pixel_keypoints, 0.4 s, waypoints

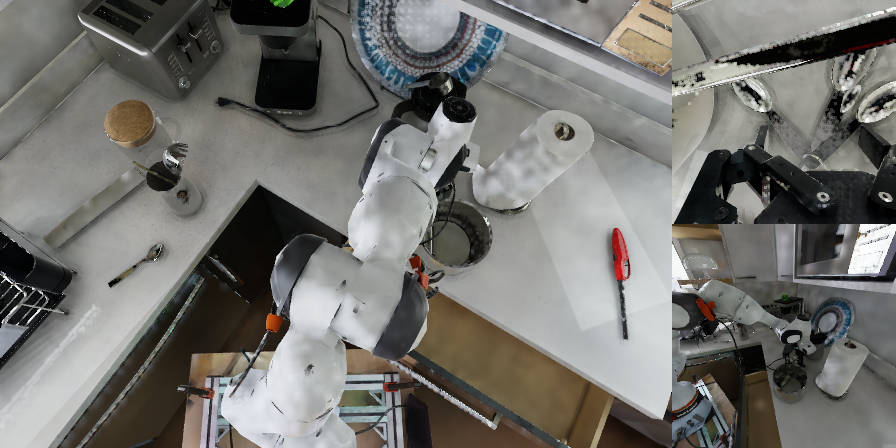R 238 -104 1111, 1 34 94, -50 -81 30, 88. Camera 1015, 0 -34 -94

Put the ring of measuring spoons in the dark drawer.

R598409496598464498577420495
